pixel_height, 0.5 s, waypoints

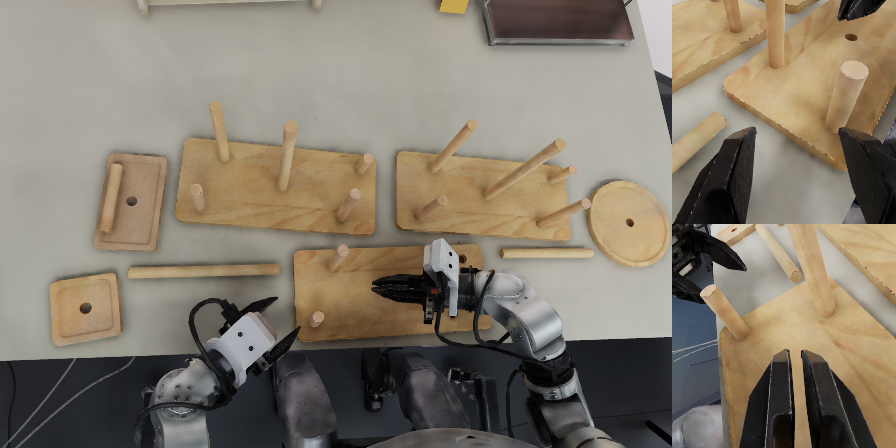R 170 650 87, -92 37 9, 24 39 89, 5. L 33 652 44, 69 45 57, 65 -4 -76, 45. Camera 704, 15 95 26, 99 -16 0

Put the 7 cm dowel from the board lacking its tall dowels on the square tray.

R375296042500499497499 L301331052502506495501
